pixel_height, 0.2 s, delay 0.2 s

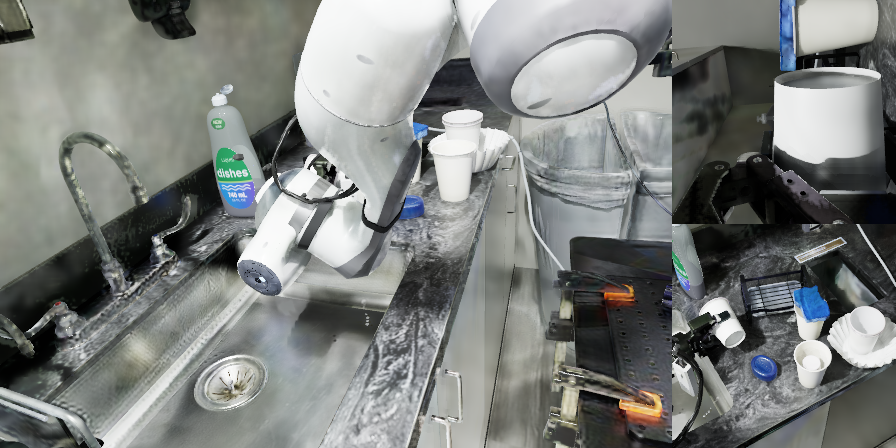R -40 333 833, 35 -2 94, -7 100 4, 75. Camera 428, -7 47 88, 99 15 0

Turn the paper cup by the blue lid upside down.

R343173099459503394501
